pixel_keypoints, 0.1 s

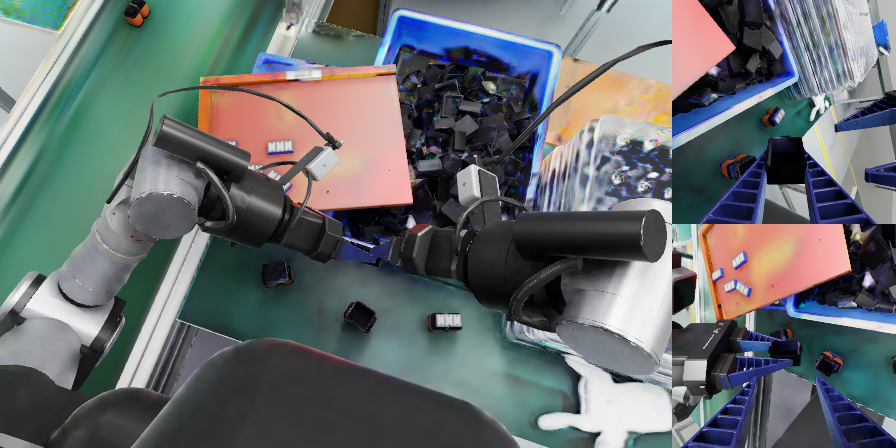R 75 42 582, -51 -7 86, 81 29 51, 61. L 40 41 637, 81 28 51, 45 24 -86, 33. Camera 835, 0 -32 -95

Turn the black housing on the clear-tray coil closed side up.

R628571500533536498581561502 L455507501537540511520546490
